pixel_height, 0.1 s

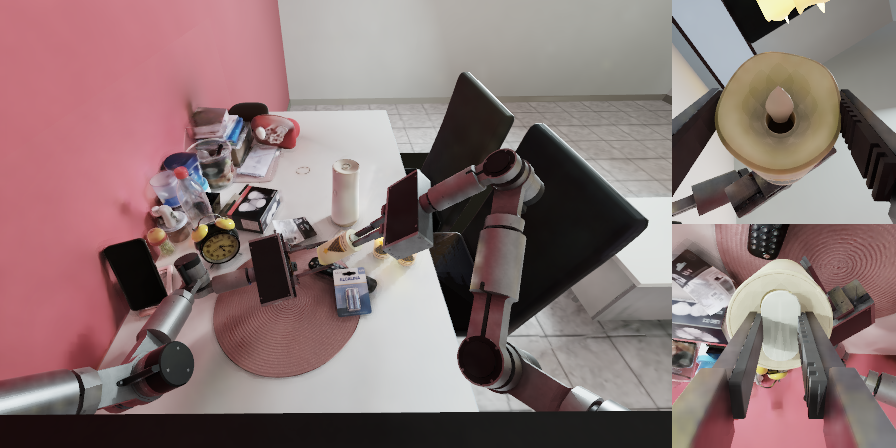R 45 475 429, -65 73 19, -17 11 -98, 17. L -30 557 451, 96 -14 23, -26 -46 85, 52. Base. Camera 674, -1 71 71, 100 1 0

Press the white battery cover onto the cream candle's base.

R358239198500500500497 L326255119500500500459
